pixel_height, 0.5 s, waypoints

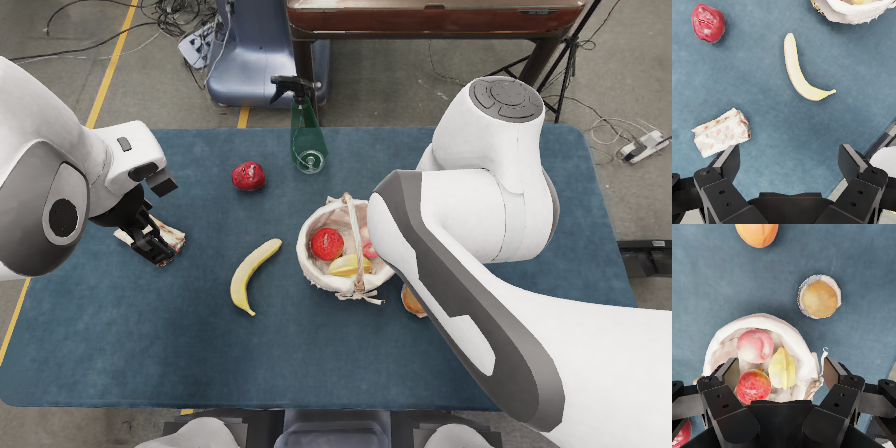R 117 603 248, -10 99 1, 15 2 -99, 74. L -294 528 220, 0 100 4, 56 3 -83, 85. Camera 852, -3 92 39, 100 3 0

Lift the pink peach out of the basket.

R375232143494490516501 L155212338501420497500
